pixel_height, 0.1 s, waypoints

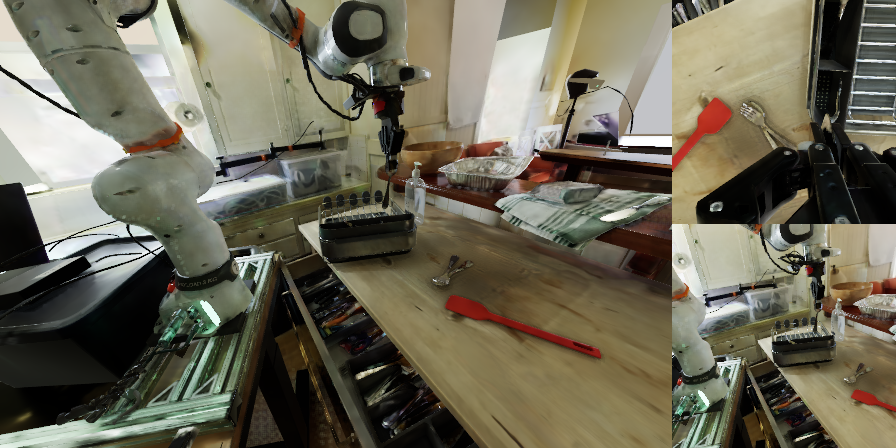R 132 119 579, 2 100 -5, -9 5 99, 7. Camera 451, -5 43 90, 99 11 0

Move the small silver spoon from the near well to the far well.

R392168322498502496493
